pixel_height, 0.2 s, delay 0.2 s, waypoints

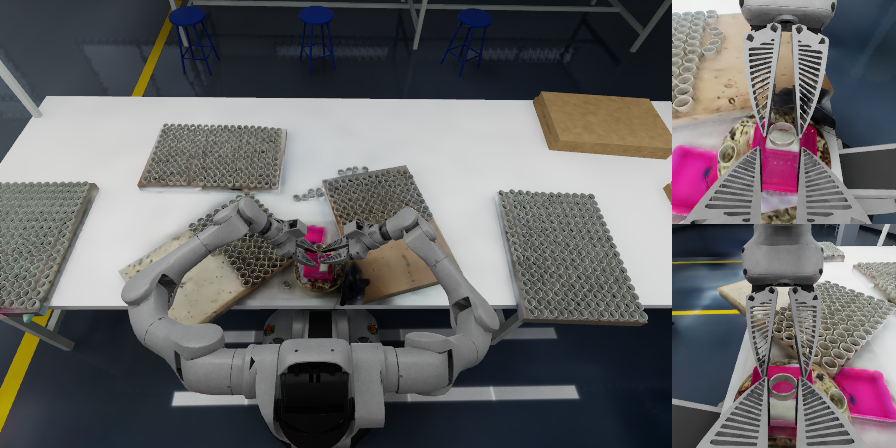R -12 1116 631, -79 62 -2, -2 1 100, 32. L -53 1130 632, 59 81 1, 4 -1 -100, 45. Camera 1261, 2 82 57, 100 -2 0

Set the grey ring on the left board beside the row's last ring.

R324255146500500500496 L314257134501500500499
